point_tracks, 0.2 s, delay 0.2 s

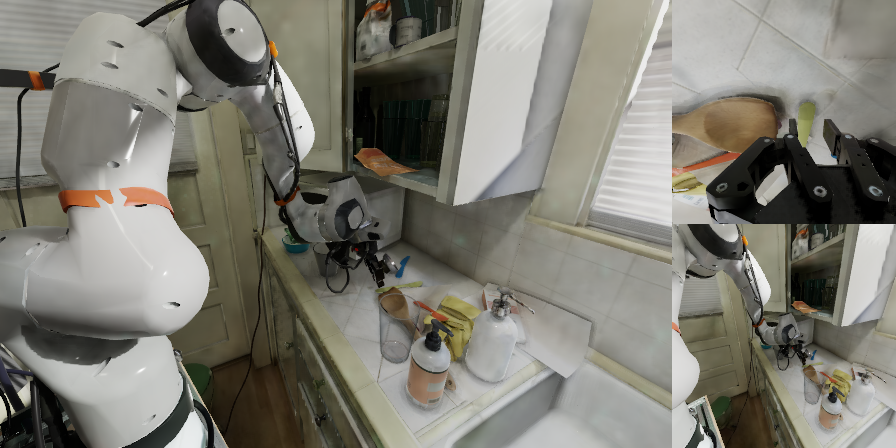R 130 172 823, 35 84 42, -23 -36 91, 35. Camera 511, 0 -93 -37
0: (366.5, 248.7, 0.773)
1: (381.5, 285.0, 0.798)
2: (374.9, 275.2, 0.848)

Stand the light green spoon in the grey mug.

0: (367.7, 258.0, 0.785)
1: (383.2, 292.9, 0.811)
2: (376.7, 282.9, 0.860)
